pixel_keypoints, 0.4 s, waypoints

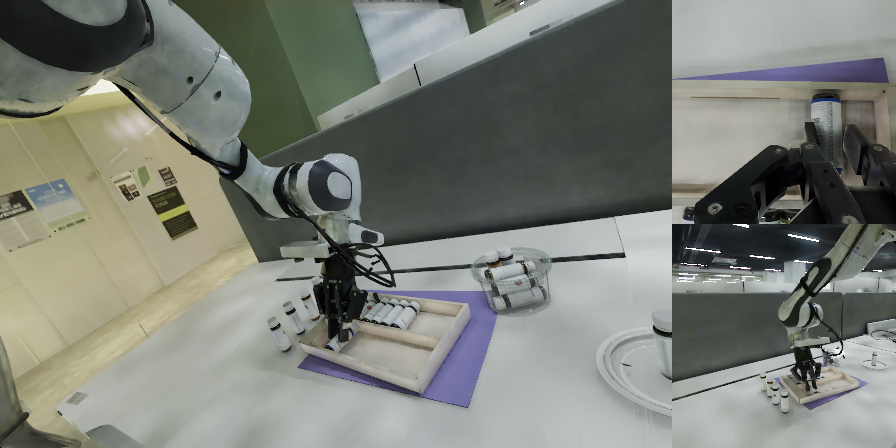R 5 211 631, -1 99 -11, -66 7 75, 22. Camera 374, -38 -89 -24

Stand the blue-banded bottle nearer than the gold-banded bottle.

R488532485492626498486624472
